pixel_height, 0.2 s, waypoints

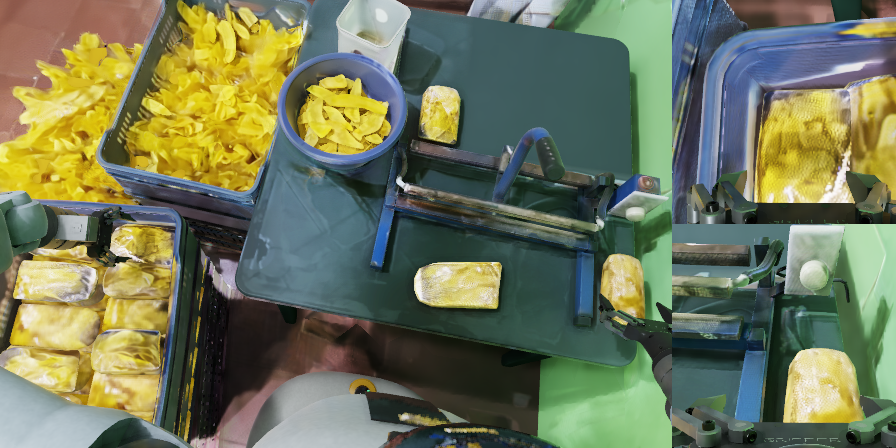R 549 926 174, 10 69 71, 99 1 -15, 103. L -444 1027 323, 25 95 20, -6 22 -97, 78. Camera 1027, 0 94 33, 100 0 0

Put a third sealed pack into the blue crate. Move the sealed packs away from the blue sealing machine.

R630298089499502500500 L130236034505499501499
